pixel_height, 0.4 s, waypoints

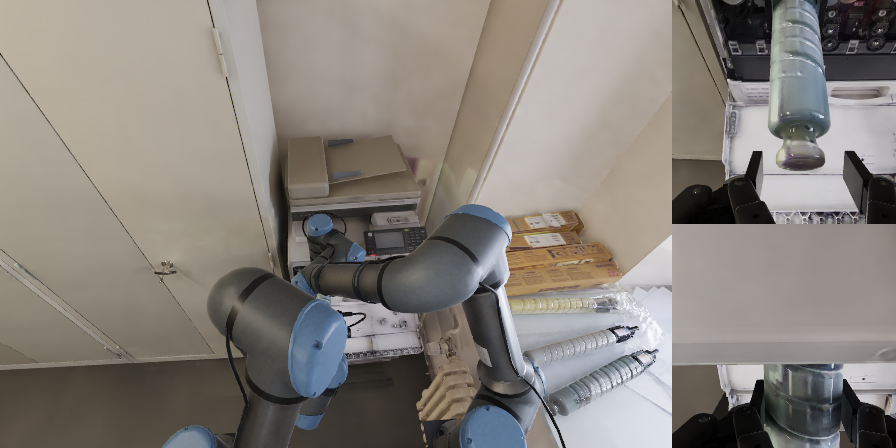R -50 970 636, 0 100 0, 100 0 10, 49. L -33 959 466, -7 71 70, 100 0 10, 57. Camera 983, 0 72 69, 100 0 0

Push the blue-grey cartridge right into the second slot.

R323283013500500500460 L326324021500500500460
